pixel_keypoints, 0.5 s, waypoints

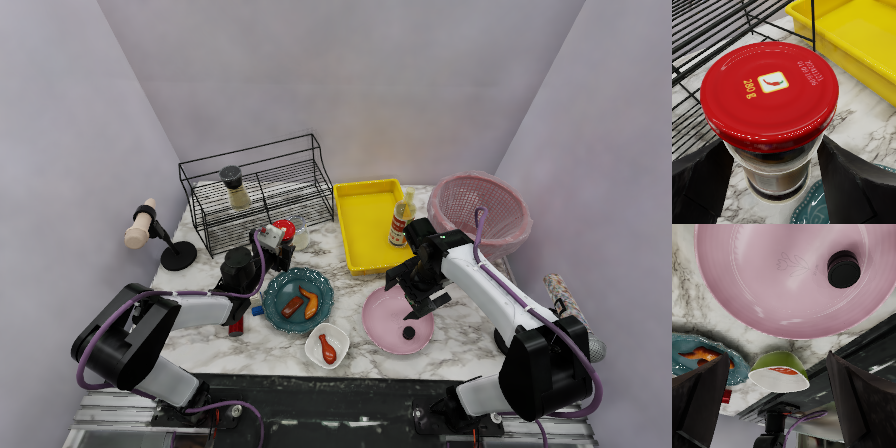R 162 195 770, -8 57 82, 47 74 -47, 81. L -154 52 868, 41 -64 65, 90 42 -15, 65. Camera 846, 0 -63 -78

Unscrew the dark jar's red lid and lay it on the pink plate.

R563546469533548471552602485 L443582460474541463462527450
